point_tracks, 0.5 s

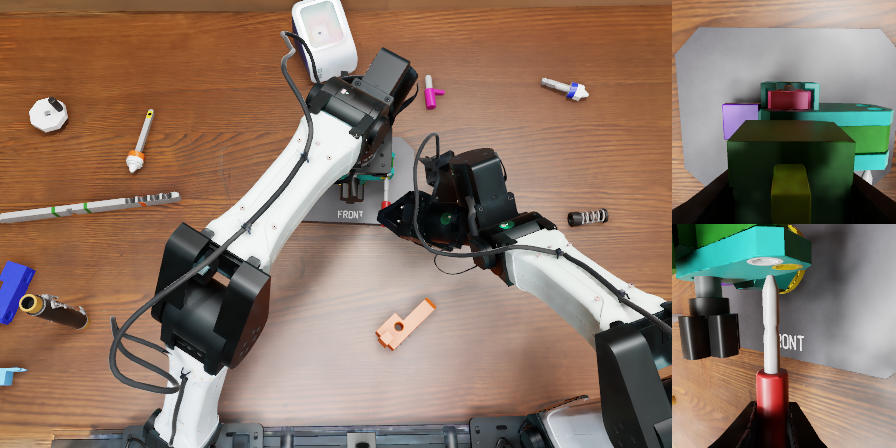R 80 -9 864, -67 -6 74, 70 27 66, 13. L 26 -98 849, 0 6 100, 100 4 0, 46. Camera 896, 0 -31 -95
0: (453.7, 222.5, 0.775)
1: (381.3, 215.1, 0.852)
2: (395.4, 221.1, 0.875)
10: (356.1, 142.7, 0.730)
11: (375.3, 159.6, 0.849)
12: (331.5, 157.9, 0.850)

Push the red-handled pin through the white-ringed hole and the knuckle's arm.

0: (453.6, 215.8, 0.777)
1: (384.2, 209.7, 0.858)
2: (392.6, 213.3, 0.872)
10: (356.2, 142.7, 0.730)
11: (360.2, 159.1, 0.849)
12: (346.8, 158.5, 0.850)
